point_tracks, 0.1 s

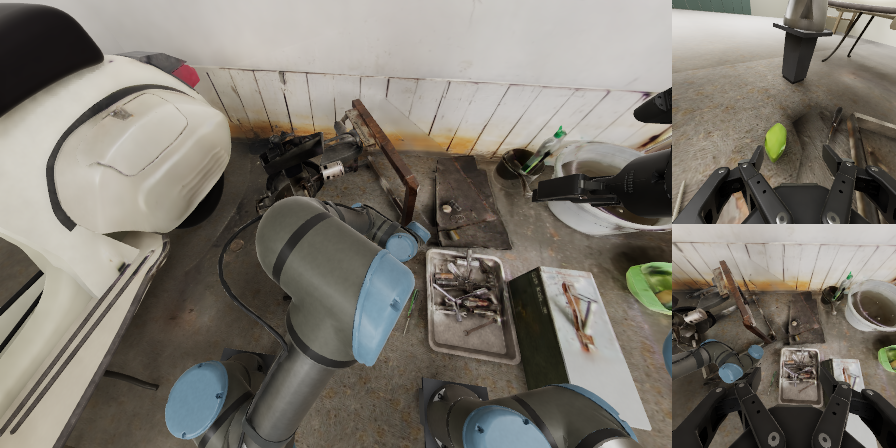R 381 -43 388, 10 1 100, 99 9 -10, 87. L 82 254 819, -58 75 33, -70 -66 27, 88. Camera 953, -5 -50 -86
0: (654.3, 185.8, 0.268)
1: (529.0, 195.9, 0.393)
2: (598.5, 201.2, 0.382)
10: (381.0, 272.8, 0.780)
11: (348.4, 284.6, 0.834)
12: (370.5, 307.3, 0.805)

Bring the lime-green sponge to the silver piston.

10: (385.6, 284.8, 0.808)
11: (353.5, 293.6, 0.866)
12: (372.2, 318.6, 0.820)
